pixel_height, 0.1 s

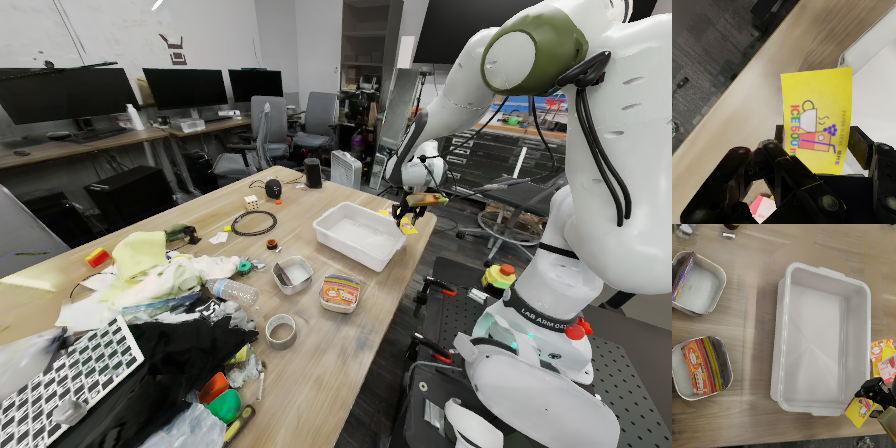R 313 543 757, 0 100 -2, -99 0 -15, 58. Camera 657, 2 59 81, 100 -3 0

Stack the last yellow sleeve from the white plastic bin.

R404223115502501500487
